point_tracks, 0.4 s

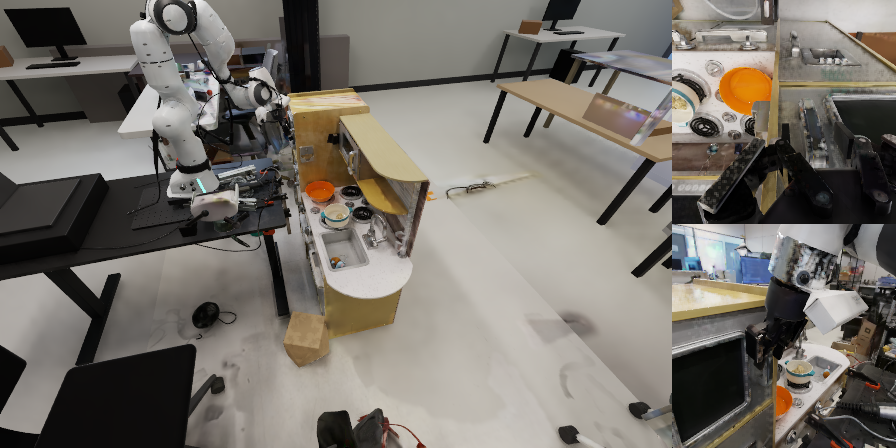R -236 -448 1510, 30 65 70, -29 -64 71, 51. Camera 999, 0 -74 -67
0: (279.8, 115.2, 1.426)
1: (291.2, 139.4, 1.485)
2: (288.7, 133.5, 1.536)

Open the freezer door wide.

0: (279.7, 115.1, 1.426)
1: (290.3, 137.2, 1.503)
2: (289.6, 135.5, 1.518)
